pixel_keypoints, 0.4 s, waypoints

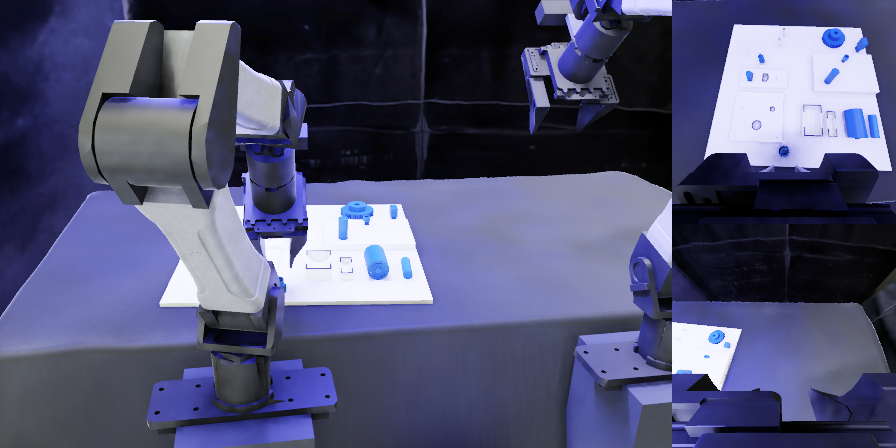R 346 -152 982, -10 40 91, 99 -5 13, 74. L -80 50 864, -3 55 83, 100 -2 5, 32. Camera 441, 0 -93 -38

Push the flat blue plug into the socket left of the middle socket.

R756286500691356500748354500 L438506541463574536423575536
